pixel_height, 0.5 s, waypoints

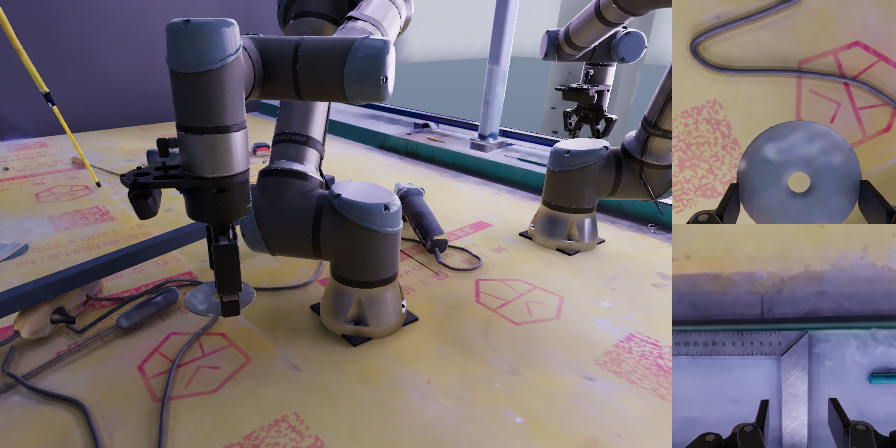R 689 326 1334, 0 100 0, -60 0 80, 47. L -137 324 531, 0 100 0, -28 0 96, 87. Camera 477, 0 39 92, 100 0 0

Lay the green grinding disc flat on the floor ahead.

R583146151500500500501 L198239154499512500483
